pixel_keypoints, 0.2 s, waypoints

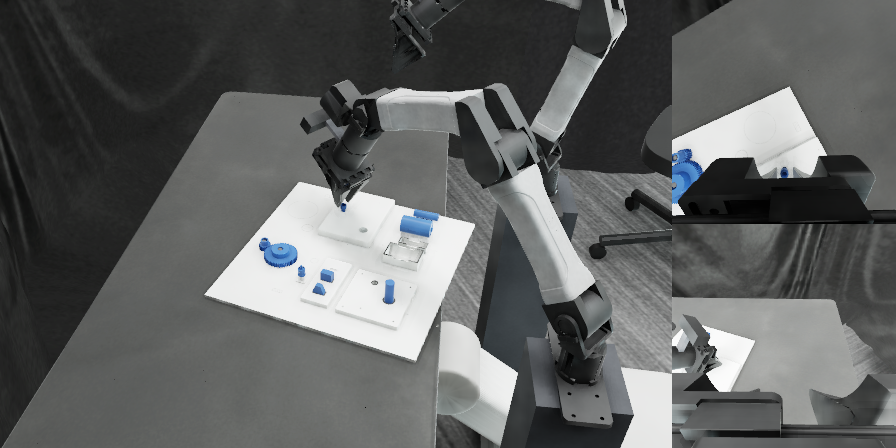R 130 -341 1440, -74 50 44, 10 -57 81, 74. L 15 -48 1356, -34 46 82, 74 -41 53, 24. Camera 829, 0 -80 -61

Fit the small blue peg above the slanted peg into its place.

R608204500561271500562245500 L530421503518463503499477501
